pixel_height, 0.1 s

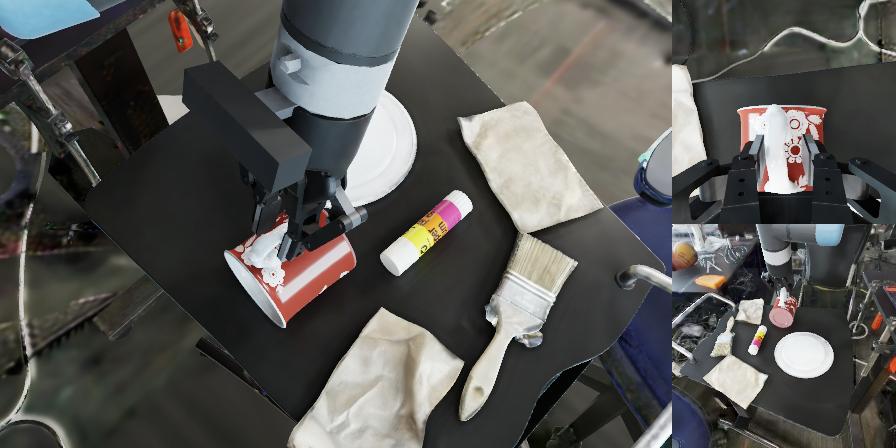R -48 417 205, -27 93 -24, -67 0 74, 28. Camera 541, 0 89 45, 100 0 0

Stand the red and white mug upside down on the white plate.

R283227123488500513501
